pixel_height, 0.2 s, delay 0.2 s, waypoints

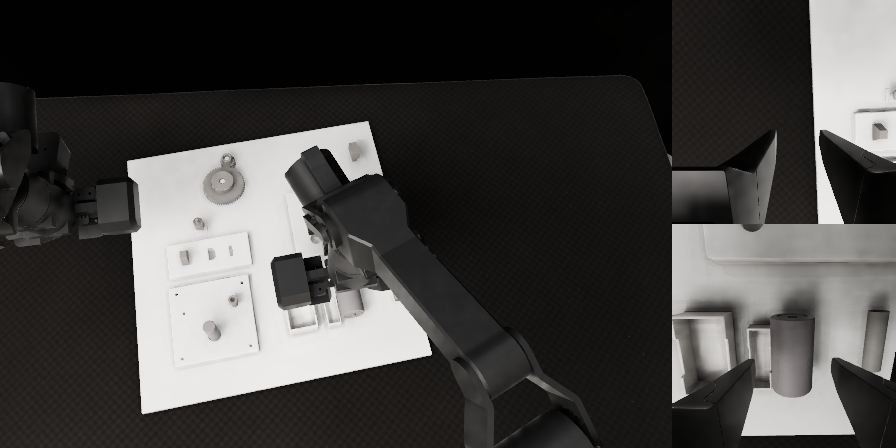R 22 721 251, -2 100 6, 98 0 21, 49. L -316 654 306, -4 97 26, 99 0 14, 28. Camera 778, 1 90 43, 100 -1 0

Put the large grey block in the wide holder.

R348291036500500500499 L078226125500501500499
